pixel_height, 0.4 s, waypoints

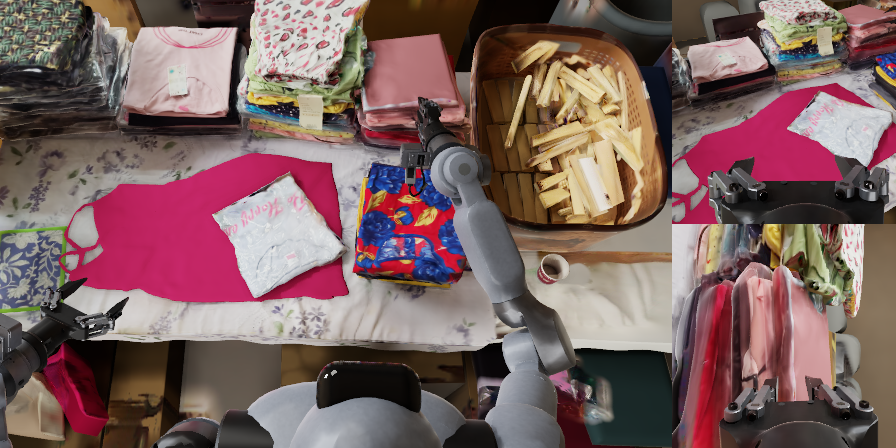R 199 1026 777, -11 45 88, -5 -89 45, 31. L -413 972 320, 33 58 74, 91 0 -40, 90. Camera 1248, 1 91 42, 100 -1 0

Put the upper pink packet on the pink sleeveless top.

R419107212498500499477
